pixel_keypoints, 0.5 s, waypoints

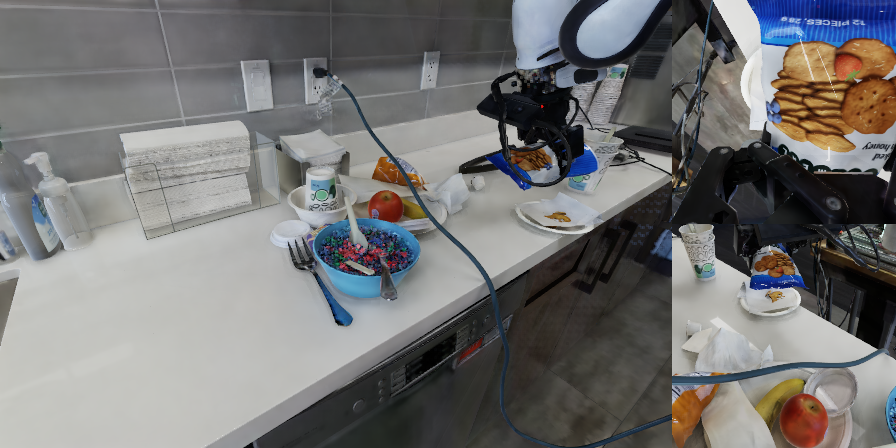R 440 -121 680, 37 76 53, -19 -49 85, 81. Camera 367, 0 -87 -50

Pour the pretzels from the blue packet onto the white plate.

R711330496727422510698403485
